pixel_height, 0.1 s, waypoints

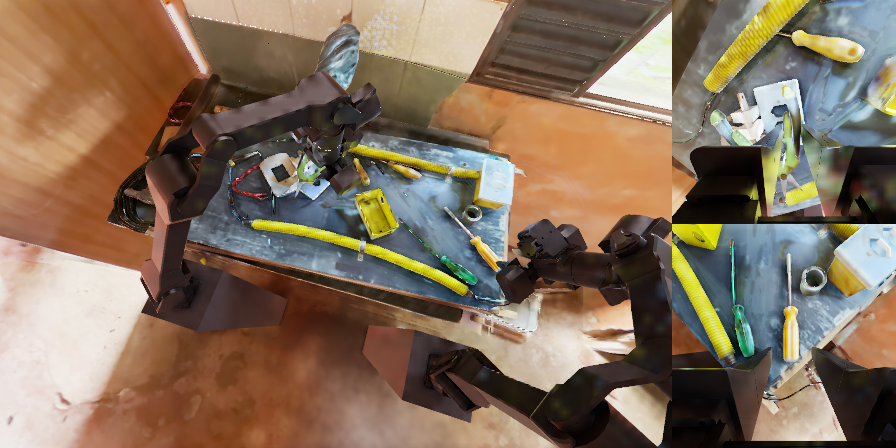R 369 572 126, -22 92 33, 83 0 55, 46. L -31 578 348, -9 99 11, 60 14 -79, 17. Camera 645, 0 94 34, 100 0 0

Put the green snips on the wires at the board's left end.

R510258073500501500499 L324164089489501491483
